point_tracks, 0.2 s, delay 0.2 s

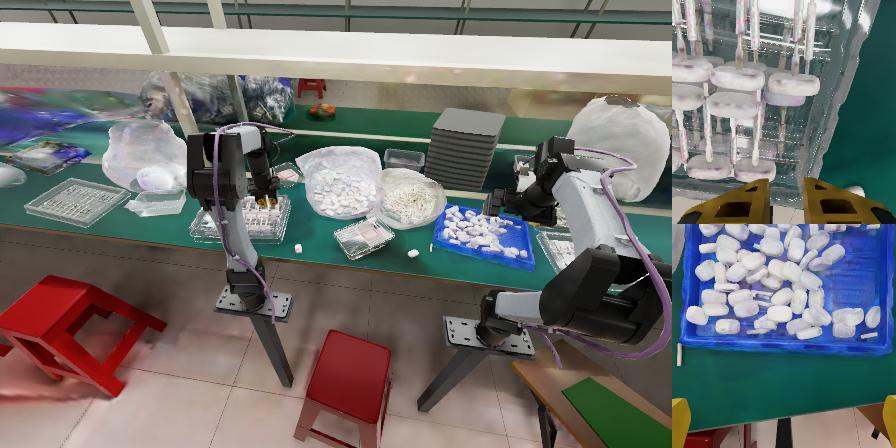R 457 -21 708, 14 30 94, 96 21 -21, 92. L -221 -67 894, 2 69 72, 99 -12 8, 12. Camera 692, 0 -71 -70
0: (536.2, 198.1, 0.595)
1: (487.8, 211.8, 0.720)
2: (534.6, 220.4, 0.696)
10: (260.9, 173.5, 0.808)
11: (273.8, 203.1, 0.895)
12: (264.1, 204.1, 0.893)

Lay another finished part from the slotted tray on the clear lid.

0: (536.1, 198.1, 0.595)
1: (487.7, 211.8, 0.720)
2: (534.7, 220.4, 0.696)
10: (258.2, 179.8, 0.816)
11: (270.7, 209.5, 0.900)
12: (261.3, 210.0, 0.899)
